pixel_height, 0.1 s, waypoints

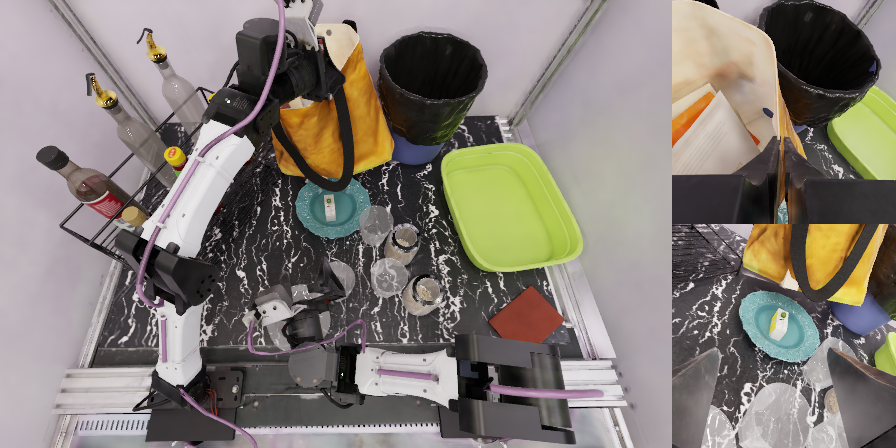R -74 585 181, -23 -2 97, 87 -45 19, 86. L -3 422 521, 62 21 76, 78 -29 -56, 5. Camera 780, -2 90 43, 100 2 0

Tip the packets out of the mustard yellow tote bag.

R304270195500501500500 L344066389507487497495
